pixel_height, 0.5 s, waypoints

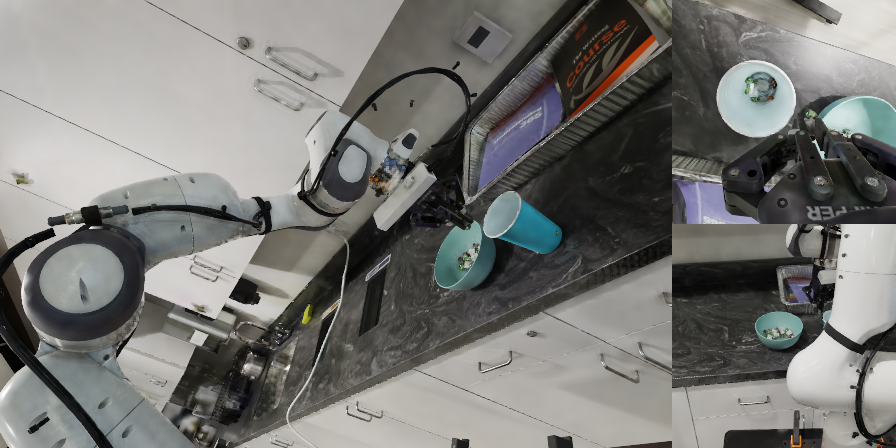R -192 388 716, -9 100 -1, -98 -9 20, 15. Camera 541, -40 21 89, 47 88 0

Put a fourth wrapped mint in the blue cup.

R479208159501505491485
